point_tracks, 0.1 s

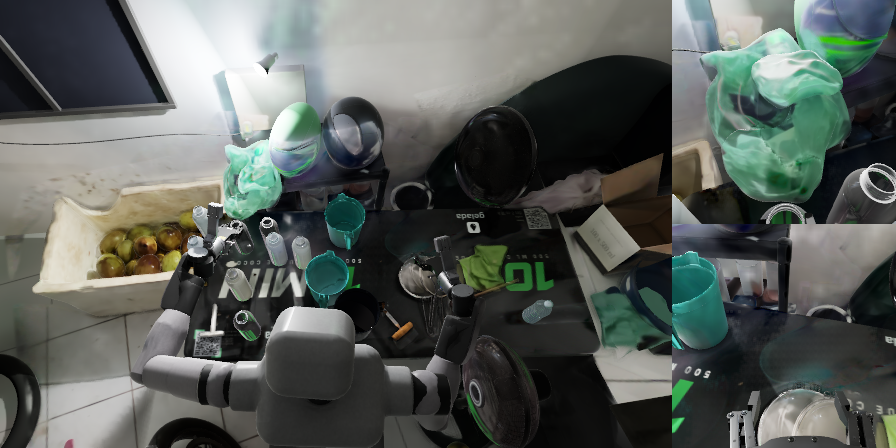R 313 105 1321, -17 -41 89, 98 -20 10, 70. L -372 8 1423, 17 -42 89, 98 19 -10, 37. Camera 1448, 0 -48 -87
0: (442.8, 273.4, 1.214)
1: (415.3, 257.6, 1.317)
2: (440.6, 252.1, 1.325)
10: (220.2, 240.9, 1.316)
11: (241.9, 227.5, 1.420)
12: (227.2, 224.6, 1.426)

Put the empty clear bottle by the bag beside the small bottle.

10: (218.5, 242.3, 1.307)
11: (235.6, 227.6, 1.413)
12: (230.4, 226.6, 1.415)
